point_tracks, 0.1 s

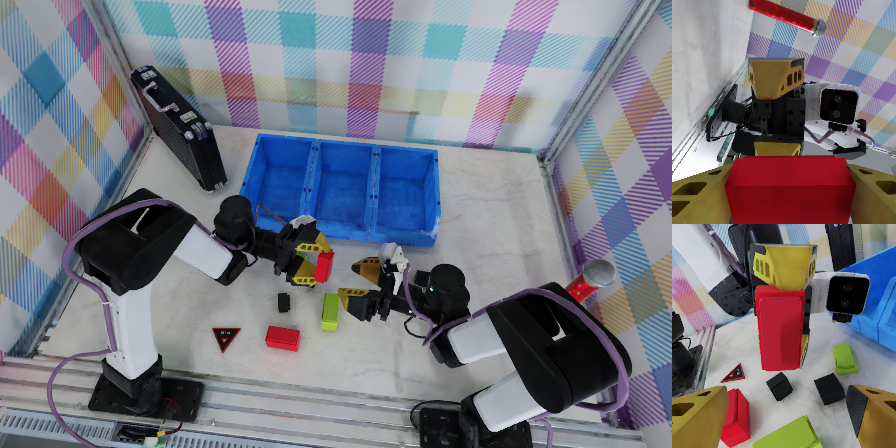R 28 108 773, -93 -26 27, 37 -52 76, 71. L -26 74 778, 94 28 -16, 14 -80 -59, 63. Camera 833, 2 -57 -82
0: (411.9, 300.4, 0.741)
1: (342.0, 296.3, 0.738)
2: (358.5, 266.2, 0.808)
10: (265.6, 244.2, 0.798)
11: (325.3, 245.9, 0.754)
12: (320.2, 277.8, 0.803)

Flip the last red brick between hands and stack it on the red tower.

0: (409.9, 296.1, 0.729)
1: (339.2, 291.1, 0.719)
2: (355.5, 258.0, 0.786)
10: (266.0, 243.3, 0.793)
11: (324.7, 248.1, 0.747)
12: (321.1, 275.9, 0.795)
